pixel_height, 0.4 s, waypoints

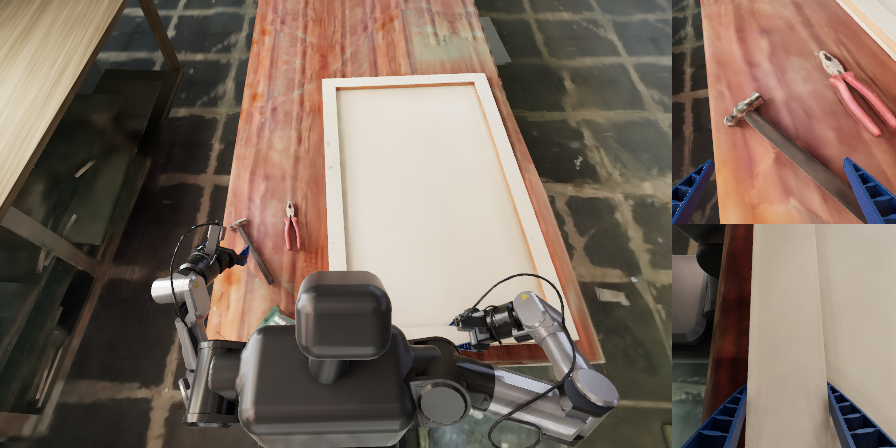R 351 1171 274, -55 83 -3, -5 0 100, 58. L -345 1078 542, 22 59 78, 96 0 -27, 101. Camera 1200, -1 87 50, 100 1 0

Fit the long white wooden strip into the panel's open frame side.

R454336025500500502459
